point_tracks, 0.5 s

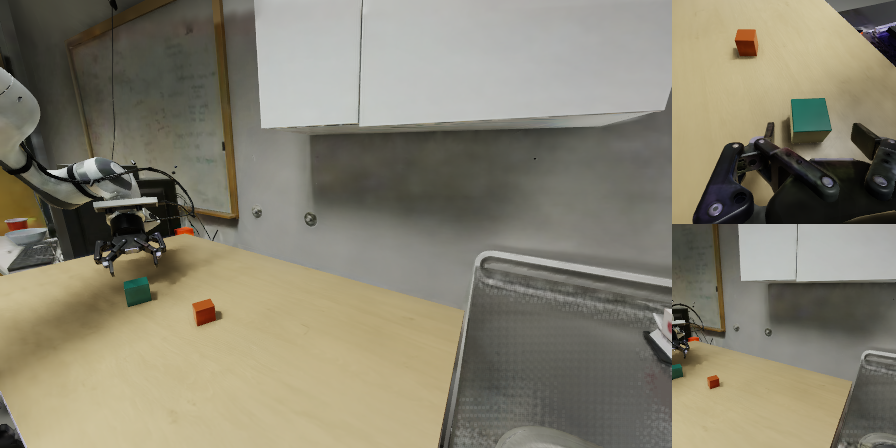R -528 123 678, 46 79 -40, -78 15 -61, 88. Camera 365, 2 -97 -24
0: (129.3, 234.2, 0.727)
1: (160.3, 265.7, 0.711)
2: (108.7, 276.5, 0.646)

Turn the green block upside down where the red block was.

0: (125.1, 218.1, 0.722)
1: (155.8, 249.1, 0.704)
2: (103.0, 257.9, 0.638)
